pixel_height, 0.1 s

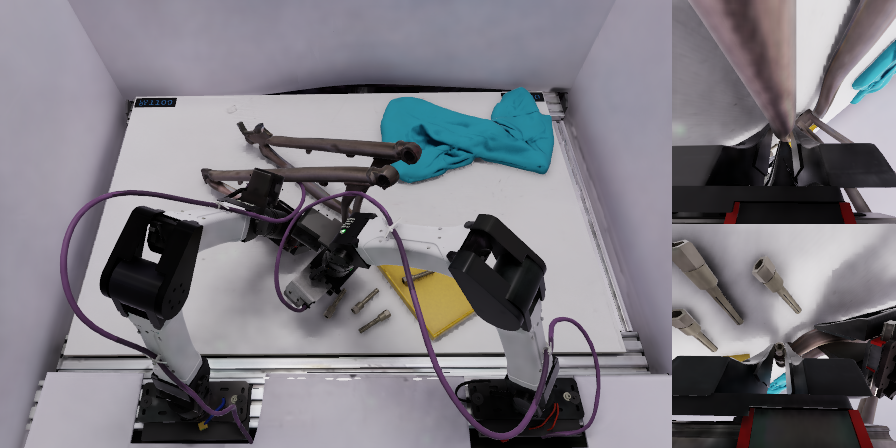R -8 917 454, -18 96 23, -73 -29 62, 17. L -67 924 510, 44 83 34, 52 -54 66, 28. Camera 953, -2 86 51, 100 2 0

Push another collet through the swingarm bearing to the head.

R343258038503501497483 L313236030500499500472
